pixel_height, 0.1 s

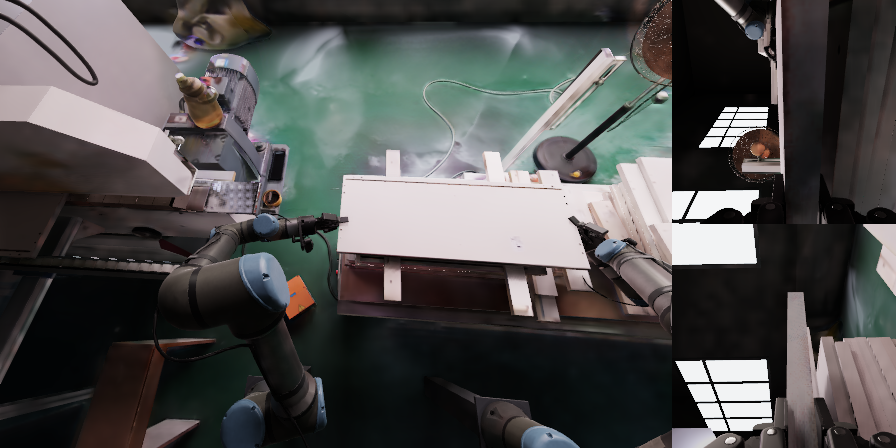R 818 887 380, -45 0 89, 0 100 -1, 19. L -2 892 397, 99 4 13, -4 100 -1, 20. Camera 1150, -4 92 40, 100 4 0

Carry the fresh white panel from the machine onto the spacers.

R568221251500500500481 L345221247500500500480
